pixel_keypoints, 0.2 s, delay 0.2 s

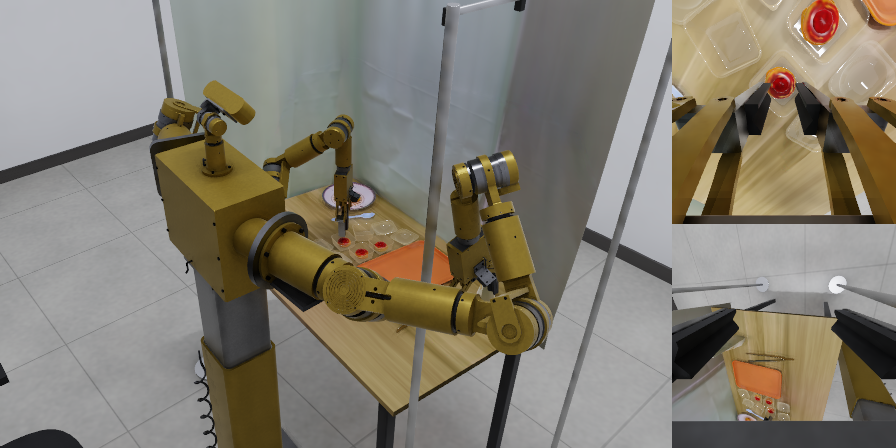R 305 181 1414, 22 69 69, -78 55 -31, 91. L 25 16 2130, 1 82 57, -25 55 -80, 26. Camera 1284, 0 -83 -56

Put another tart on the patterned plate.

L507466504506516506508508502
